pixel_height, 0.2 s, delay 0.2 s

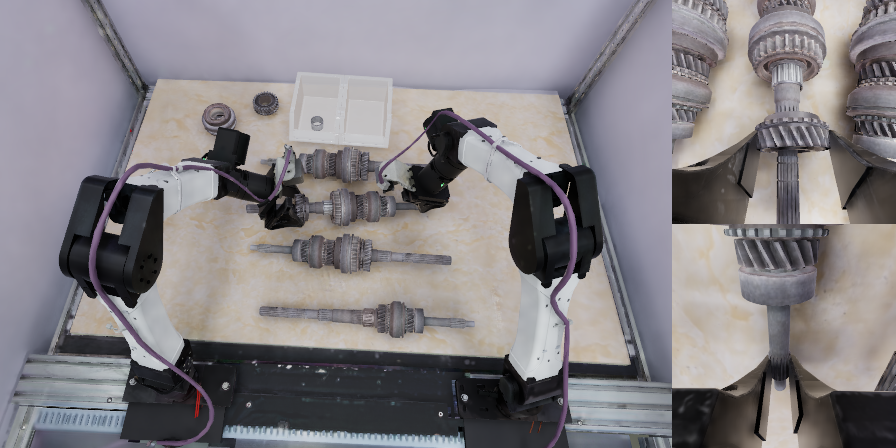R 195 812 471, -36 93 -1, -8 -2 100, 17. L -79 778 445, 86 51 7, 9 -2 -100, 67. Camera 840, 0 89 46, 100 0 0

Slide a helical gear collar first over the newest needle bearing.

R421205028500500500483 L313200065507493504483
